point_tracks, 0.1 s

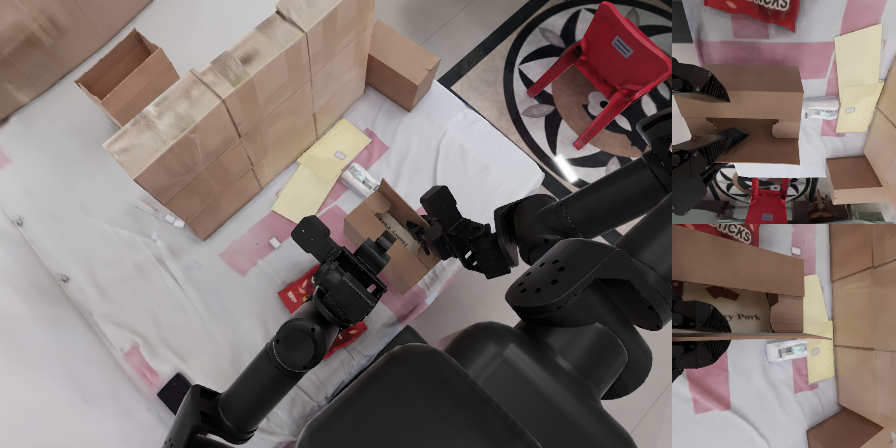R 174 3 938, -38 -18 91, 74 -65 19, 3. L 87 44 834, 33 -23 91, 60 -70 -39, 37. Camera 1101, 0 -28 -96
0: (447.7, 236.1, 0.829)
1: (410.5, 228.5, 0.936)
2: (417.6, 221.9, 0.940)
10: (363.4, 265.6, 0.724)
11: (389.3, 236.2, 0.823)
12: (370.7, 255.7, 0.845)

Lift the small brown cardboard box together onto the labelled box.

0: (447.7, 236.2, 0.829)
1: (410.9, 228.1, 0.936)
2: (417.2, 222.3, 0.940)
10: (362.5, 265.7, 0.726)
11: (388.1, 236.5, 0.825)
12: (369.4, 256.2, 0.848)
